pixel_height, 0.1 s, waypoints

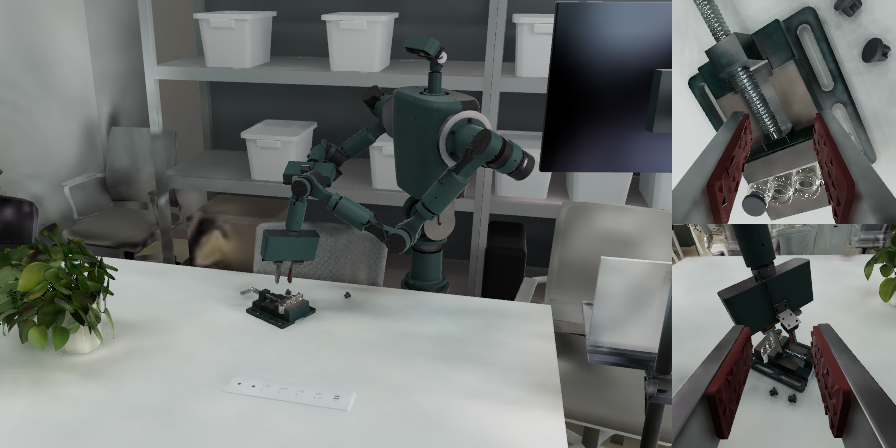R -104 588 1880, -20 29 -94, -98 0 21, 26. L -147 776 1680, -20 98 8, 91 15 38, 28. Camera 870, 0 34 94, 100 0 0

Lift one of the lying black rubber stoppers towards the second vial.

R301193281500502500501 L284277093503483502499
